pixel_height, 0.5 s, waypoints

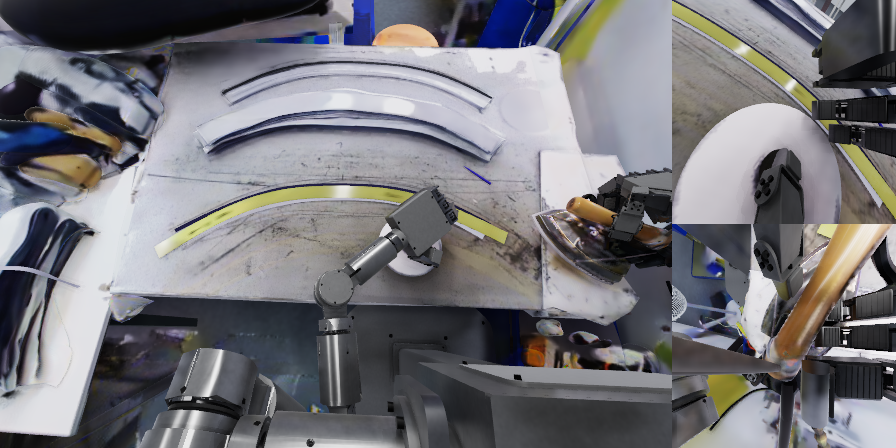R 569 613 199, -5 87 -49, -55 -44 -71, 29, tips -59 -70 134, -65 -106 129, -39 -118 125, -6 -89 61. L 178 693 234, -11 99 10, 47 -4 88, 38, tips -56 82 128, -68 143 127, -30 130 118, -11 105 32. Camera 747, -2 94 33, 100 2 0

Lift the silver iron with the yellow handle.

R558214131501500502471t499500500i500500500m500500500r500500500 L338210064500466500496t500500500i500501500m500501501r500500500
